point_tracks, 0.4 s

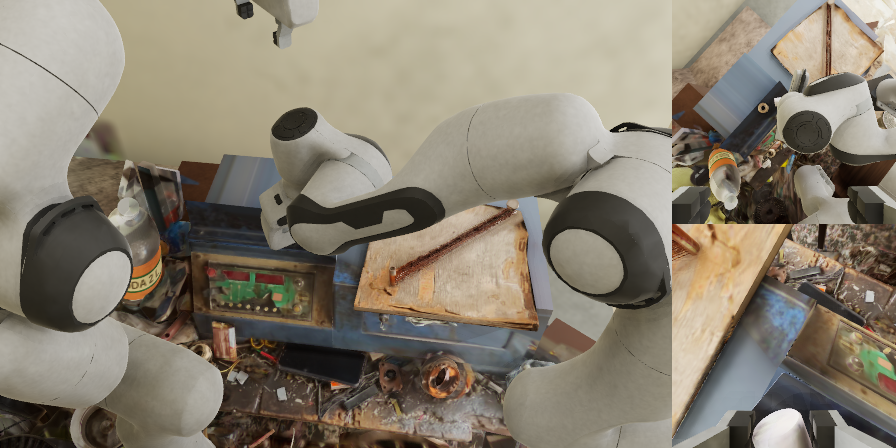R -18 19 1080, 15 57 81, -92 38 -10, 31. L -93 -255 765, 0 69 72, 58 59 -56, 77. Camera 1090, 0 -69 -72
0: (314.3, 193.6, 0.983)
1: (339.1, 229.1, 1.083)
2: (312.9, 240.1, 1.078)
10: (253.8, -77.2, 0.679)
11: (283.4, 38.5, 0.738)
12: (243.6, 7.8, 0.793)

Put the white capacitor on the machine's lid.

0: (310.9, 196.3, 0.988)
1: (334.6, 232.5, 1.087)
2: (310.5, 242.3, 1.082)
10: (253.7, -77.2, 0.679)
11: (283.4, 38.6, 0.738)
12: (243.4, 7.7, 0.793)
